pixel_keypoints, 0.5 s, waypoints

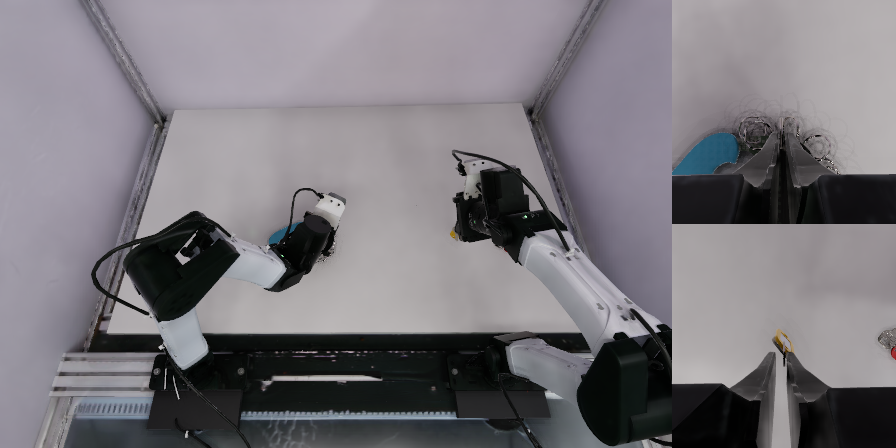R 275 4 821, -11 -16 98, 98 -19 8, 3. L -30 11 935, 29 -50 81, 90 42 -7, 2. Camera 853, -3 -49 -87

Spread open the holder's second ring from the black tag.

R653519500621504500629502500 L482549497488506503482505500
